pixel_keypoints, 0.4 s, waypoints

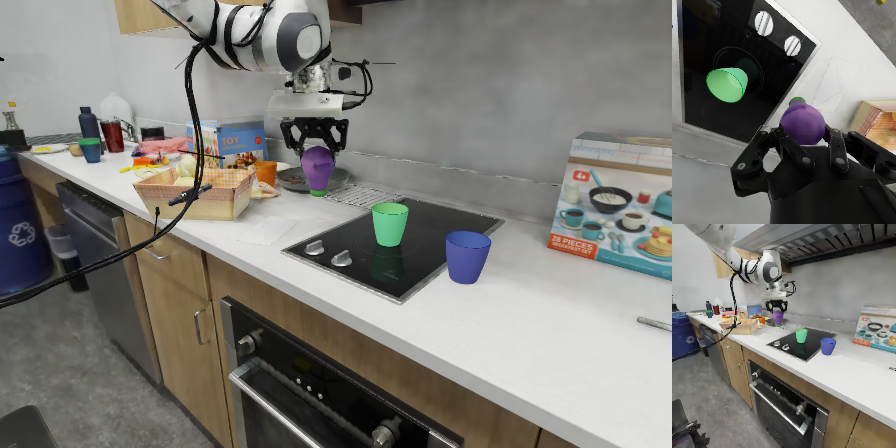R -39 -136 836, 6 77 63, -98 -5 16, 63. Camera 351, 0 -93 -37

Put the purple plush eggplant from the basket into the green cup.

R543330442559415433539411445
